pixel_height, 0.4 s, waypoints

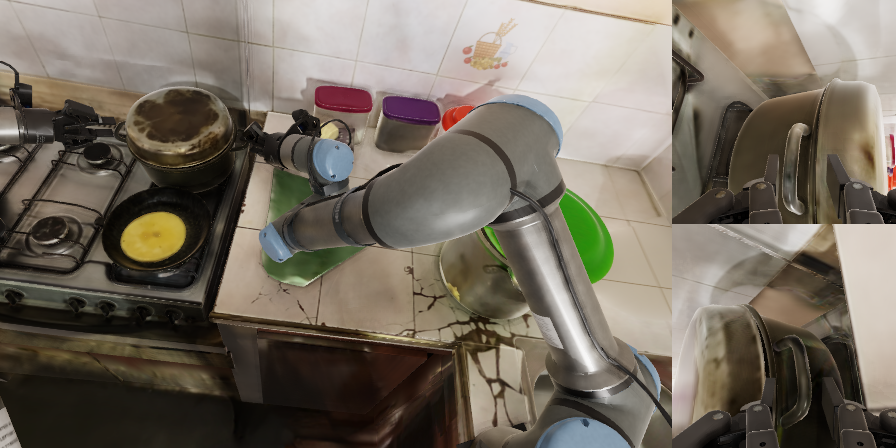R -118 698 709, -62 50 60, 57 82 -9, 34. L -451 706 724, 78 37 51, 37 -92 10, 34. Camera 751, 11 81 57, 99 -13 0

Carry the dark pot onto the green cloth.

R247142042500499500501 L118129034500499500501
